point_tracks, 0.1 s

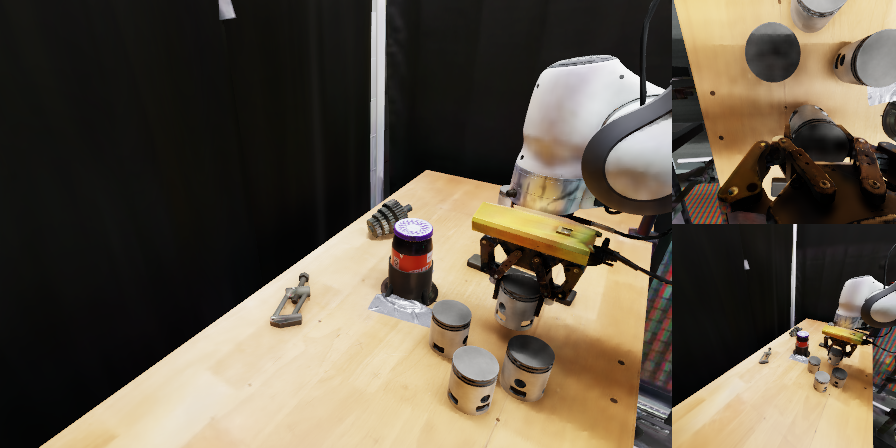R 280 118 616, 1 88 48, -77 -30 57, 58. Camera 475, -3 -88 -48
0: (535.5, 232.9, 0.559)
1: (545.1, 311.5, 0.594)
2: (492.9, 290.9, 0.638)

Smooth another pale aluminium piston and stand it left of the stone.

0: (522.3, 243.4, 0.559)
1: (519.4, 315.1, 0.606)
2: (494.9, 304.7, 0.628)
